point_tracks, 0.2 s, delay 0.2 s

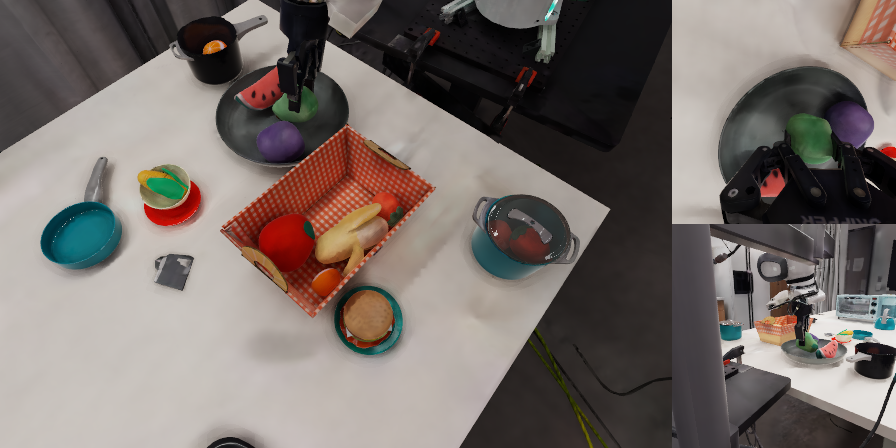R -63 -224 656, -11 68 73, -35 66 -66, 51. Camera 550, 0 -45 -89
0: (304.2, 28.9, 0.568)
1: (309.1, 91.7, 0.679)
2: (292.9, 108.7, 0.633)

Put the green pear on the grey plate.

0: (307.3, 29.5, 0.573)
1: (307.0, 96.6, 0.670)
2: (300.1, 103.8, 0.649)
